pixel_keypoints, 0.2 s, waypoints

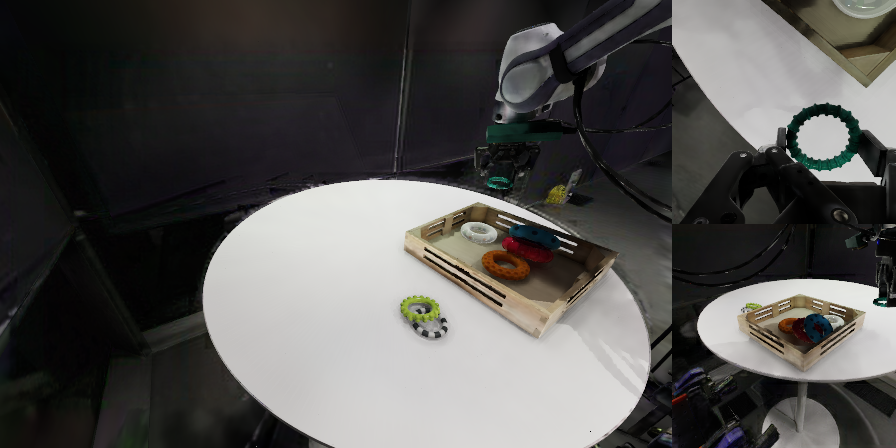R 452 -116 722, 15 82 55, -92 -8 38, 64. Camera 379, -4 -87 -49

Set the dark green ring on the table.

R644399644643457638628455611
